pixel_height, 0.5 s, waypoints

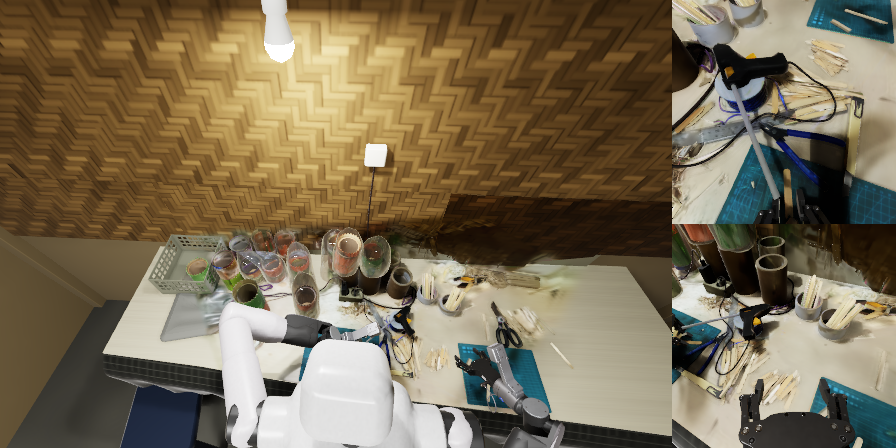R 466 1067 293, -29 59 75, 94 4 33, 70. L 122 1216 362, 56 82 13, 24 0 -97, 22. Camera 1240, 0 77 64, 100 0 0

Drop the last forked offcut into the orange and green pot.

L366349013500500500494
